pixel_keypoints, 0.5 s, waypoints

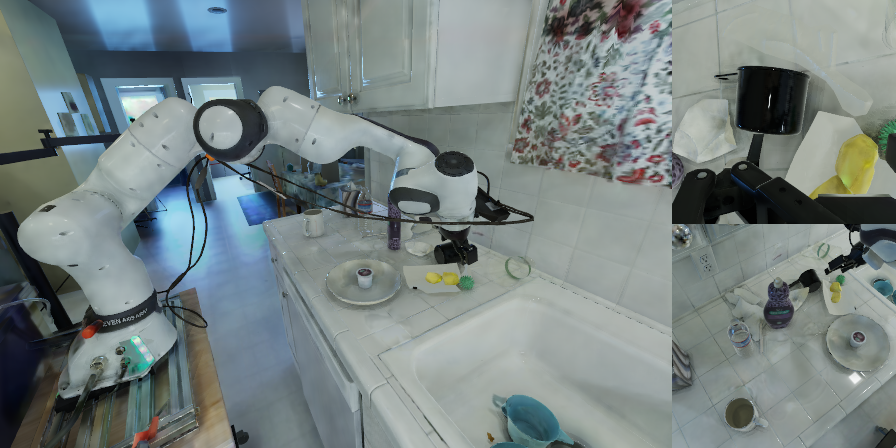R 341 77 780, 33 56 76, 35 67 -65, 88. Camera 486, -7 -92 -38

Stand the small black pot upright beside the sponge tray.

R612495570602508562625550560
